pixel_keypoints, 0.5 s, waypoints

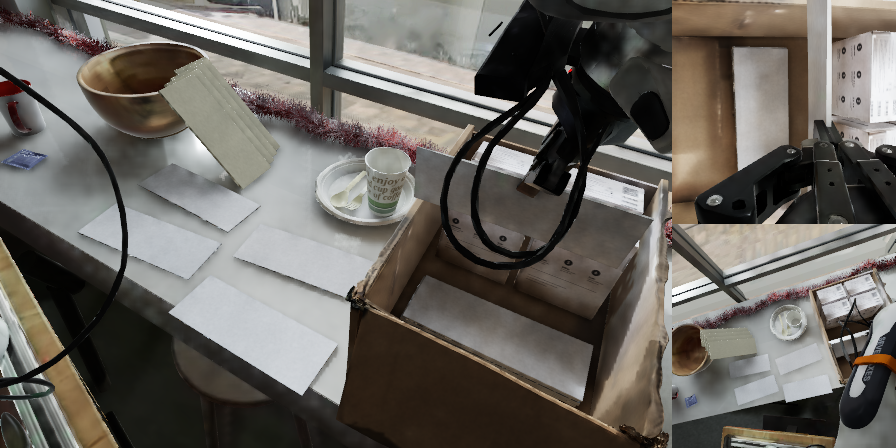R 216 -44 505, -9 47 88, 50 -74 44, 2. Camera 603, 2 -74 -68

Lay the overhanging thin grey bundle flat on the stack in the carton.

R795335511720451510724434507
